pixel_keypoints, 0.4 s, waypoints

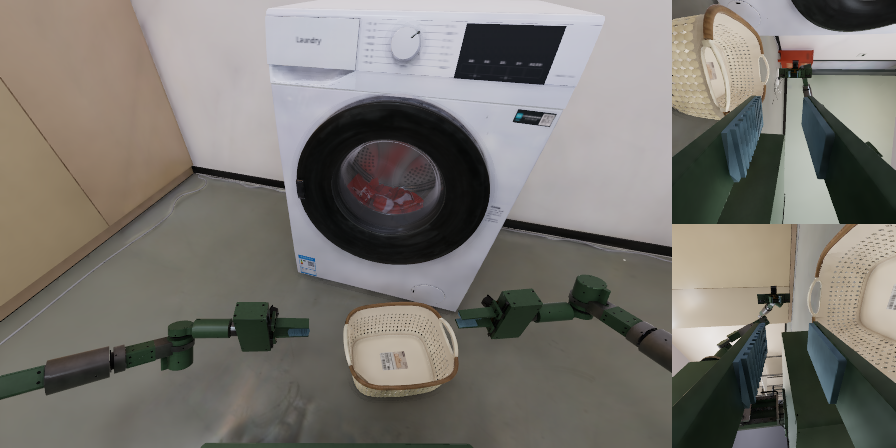R 315 234 676, -100 9 3, 9 75 66, 33. L -79 251 663, 99 3 10, 9 -75 -65, 31. Base. Camera 893, 0 -75 -66

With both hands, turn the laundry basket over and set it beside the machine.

R676636500629634504624648497 L417655500468645496468663503 B502480505
